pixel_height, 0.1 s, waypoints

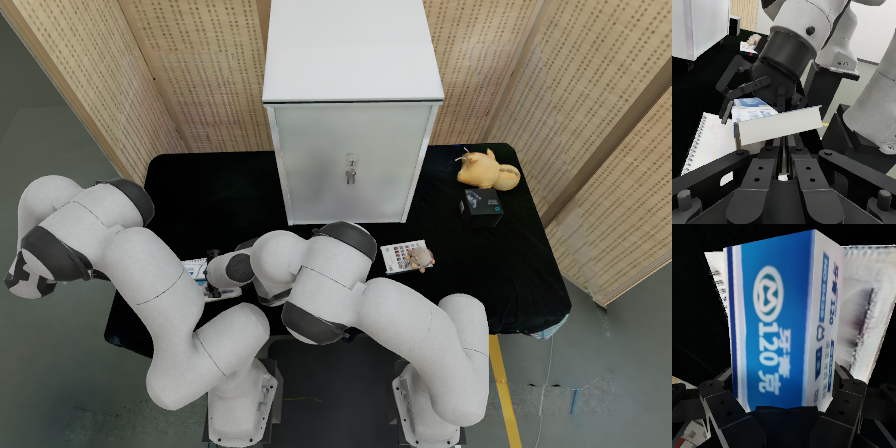R -379 1127 498, -50 81 30, 7 38 -92, 69. L -492 1044 457, 94 33 -8, 0 -23 -97, 4. Camera 1182, 1 86 52, 100 -1 0

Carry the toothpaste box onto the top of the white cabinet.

R209276054498499499500 L158277138501501500501
